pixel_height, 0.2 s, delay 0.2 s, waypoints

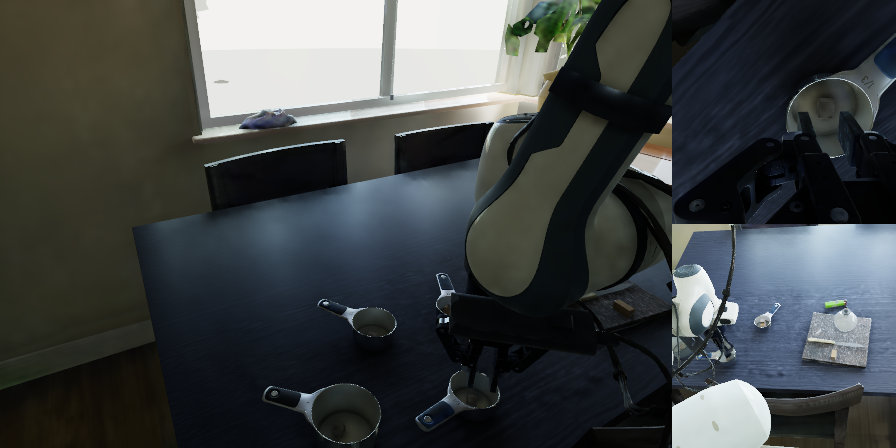R 193 432 402, 1 100 0, -97 1 24, 24. Camera 483, 0 45 89, 100 0 0

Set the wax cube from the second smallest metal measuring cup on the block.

R475386034500504501499
